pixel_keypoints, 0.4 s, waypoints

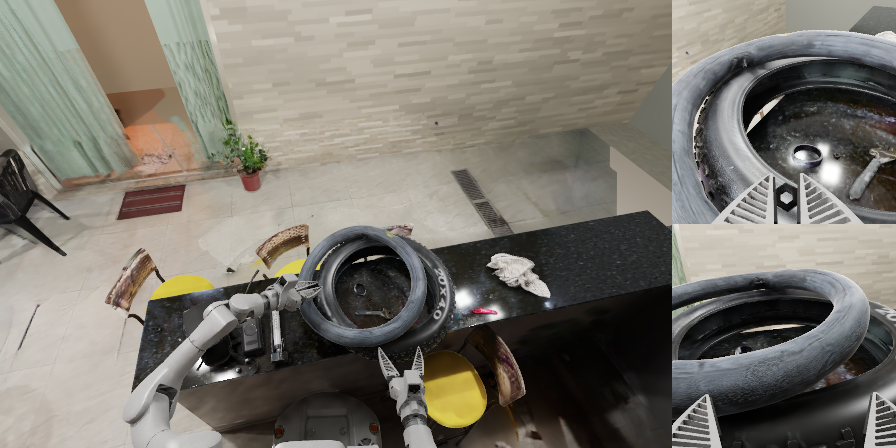R 212 426 1109, -1 -46 89, 100 -1 0, 119. L -72 238 1245, 66 -6 75, 64 57 -52, 16. Camera 1269, -1 -67 -75

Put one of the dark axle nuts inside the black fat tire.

L508604535521608550517603542
